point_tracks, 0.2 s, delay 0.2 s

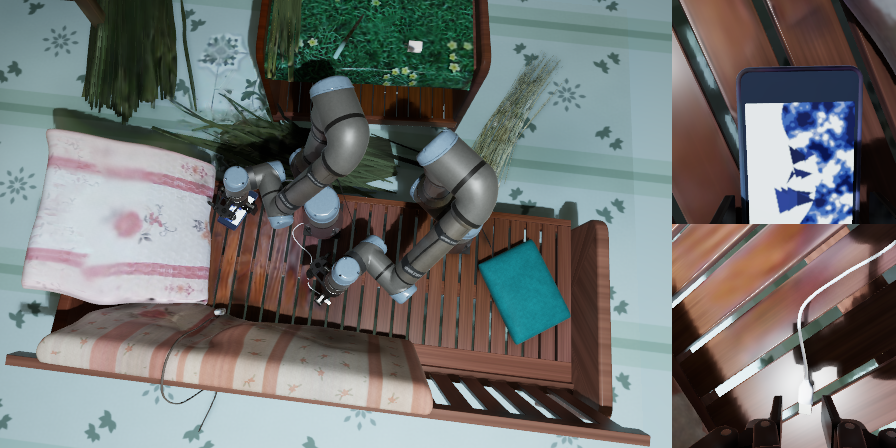R -36 243 1670, -22 36 91, 65 -64 41, 30. L -363 -67 1799, -16 25 95, -86 -52 -1, 88. Camera 1750, 0 -25 -97
0: (332.7, 286.0, 1.561)
1: (320.6, 299.6, 1.660)
2: (330.2, 289.3, 1.681)
10: (237.5, 196.4, 1.685)
11: (226.1, 198.6, 1.799)
12: (250.9, 213.6, 1.800)

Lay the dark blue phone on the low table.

0: (332.8, 285.9, 1.561)
1: (320.6, 299.5, 1.660)
2: (330.2, 289.4, 1.681)
10: (237.8, 197.4, 1.694)
11: (226.2, 199.4, 1.807)
12: (250.9, 214.4, 1.809)
